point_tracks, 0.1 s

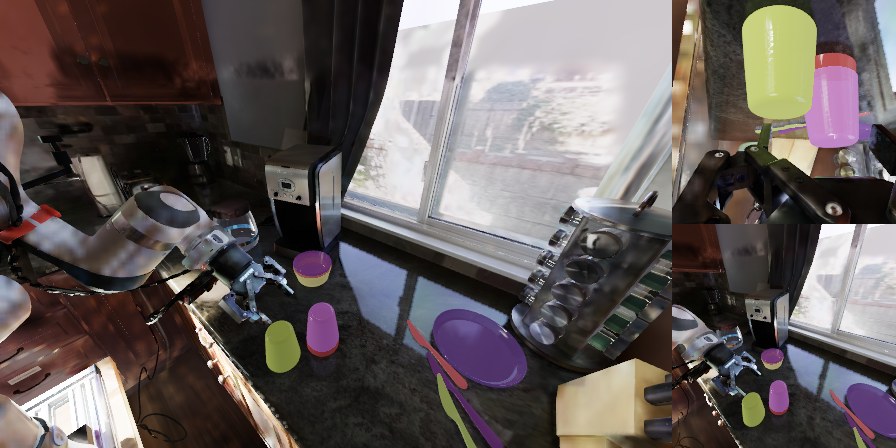R -120 183 488, 73 69 7, 36 -46 81, 81. Camera 504, 0 -88 -48
0: (238.8, 271.1, 0.480)
1: (266.2, 327.6, 0.447)
2: (292.5, 291.9, 0.528)

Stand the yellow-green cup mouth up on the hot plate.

0: (224.0, 281.8, 0.476)
1: (256.1, 334.5, 0.433)
2: (283.3, 296.3, 0.516)
